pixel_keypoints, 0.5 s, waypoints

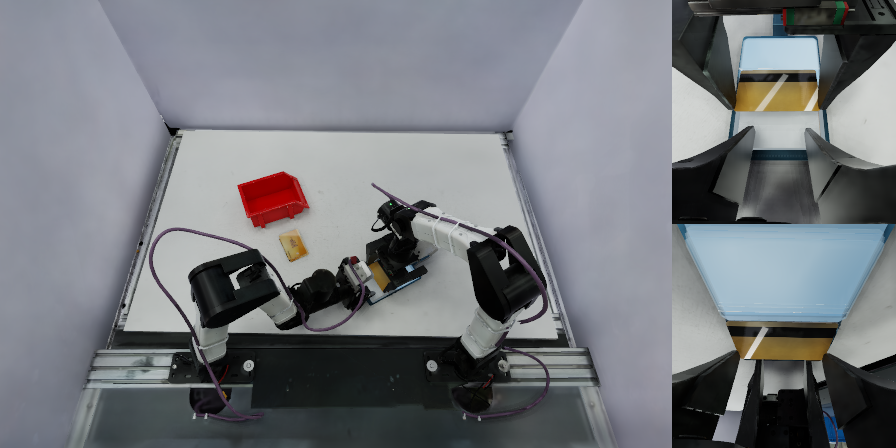R 117 136 985, -11 57 81, 48 75 -46, 85. L 82 159 981, 83 -24 50, 48 75 -45, 50. Camera 946, 0 -51 -86

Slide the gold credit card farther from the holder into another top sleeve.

R554544503534557501553600504 L492615505537612507521576510
